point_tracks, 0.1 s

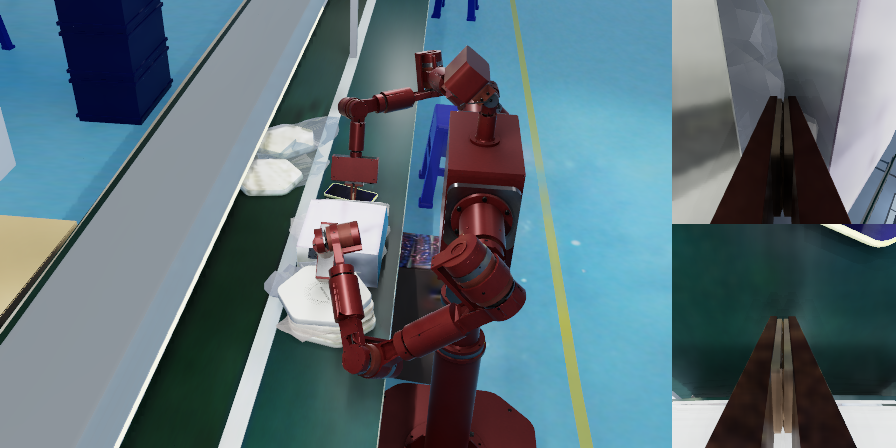R 53 -68 2336, -5 97 24, 99 8 -10, 0. L -10 92 1993, 9 19 98, 9 -98 18, 0. Camera 1300, 0 -83 -56
0: (355.4, 163.5, 2.306)
1: (349.9, 201.6, 2.337)
2: (356.4, 202.1, 2.335)
10: (327.5, 251.8, 1.876)
11: (332.4, 255.1, 1.995)
12: (331.7, 262.6, 1.991)

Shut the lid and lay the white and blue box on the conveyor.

0: (356.0, 164.5, 2.318)
1: (350.3, 203.1, 2.336)
2: (356.7, 203.6, 2.334)
10: (327.5, 251.8, 1.876)
11: (332.4, 255.0, 1.995)
12: (331.7, 262.5, 1.991)
